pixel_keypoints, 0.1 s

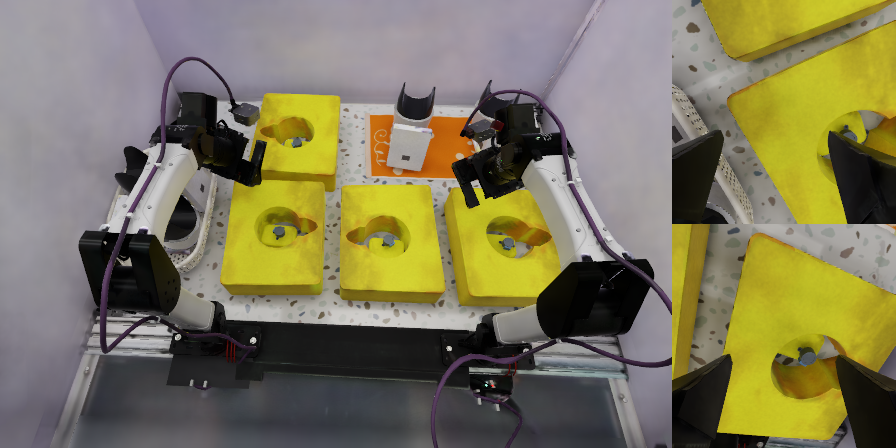R 335 -66 846, 2 7 100, 93 -38 1, 86. L -218 -121 884, 29 -6 96, 90 37 -24, 86. Camera 893, -1 -47 -88

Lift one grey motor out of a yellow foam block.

R676447502632470502673448501 L382406511430424511392403510
